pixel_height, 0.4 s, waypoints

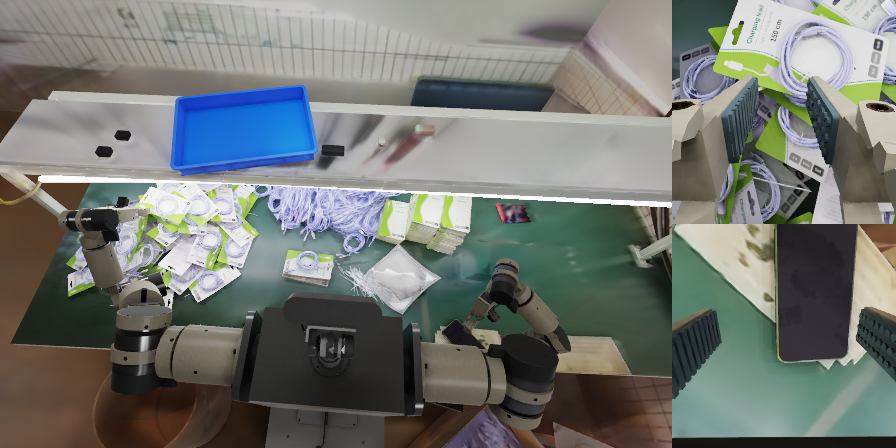R 491 1163 281, 1 97 -26, -76 -16 -62, 76. L -657 1025 633, 4 80 60, 100 0 -7, 29. Camera 1242, 2 87 50, 100 -2 0

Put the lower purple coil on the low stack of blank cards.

R468319085504483500498 L141211218500500500501
